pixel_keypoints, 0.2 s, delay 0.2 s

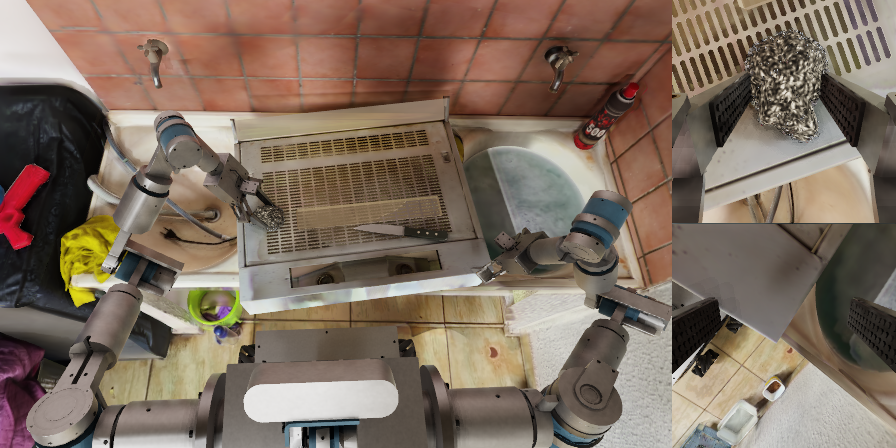R 369 80 1015, -6 12 99, 75 -65 12, 92. L -179 -24 1072, 35 44 83, -22 90 -38, 53. Camera 1133, 1 -39 -92

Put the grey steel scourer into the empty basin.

R677546500636573500670527500 L403445484426490493430473479
